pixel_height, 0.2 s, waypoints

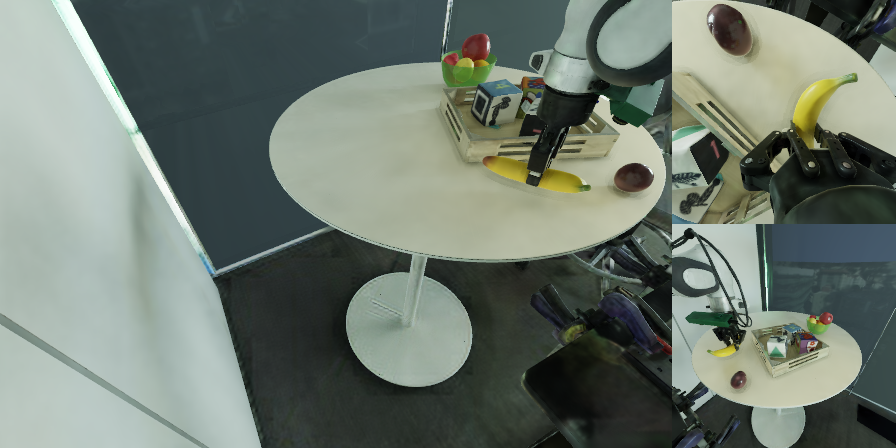R 353 388 503, 1 100 -1, -66 0 -76, 35. Camera 427, -5 70 71, 100 7 0

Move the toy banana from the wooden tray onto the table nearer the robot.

R530176028501497501465
